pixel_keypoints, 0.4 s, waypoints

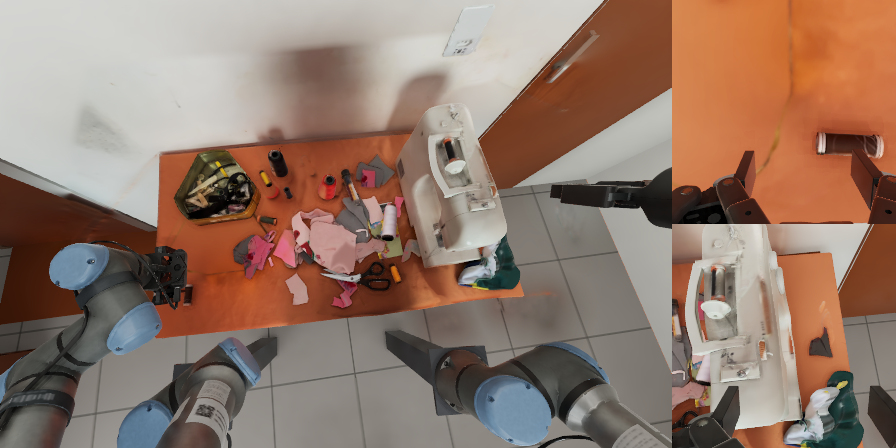R 396 -55 427, -5 -19 98, 100 -3 4, 88. L -426 147 724, -1 26 97, 12 96 -26, 70. Camera 806, 2 -28 -96

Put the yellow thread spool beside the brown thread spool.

L337474523369516523361468520
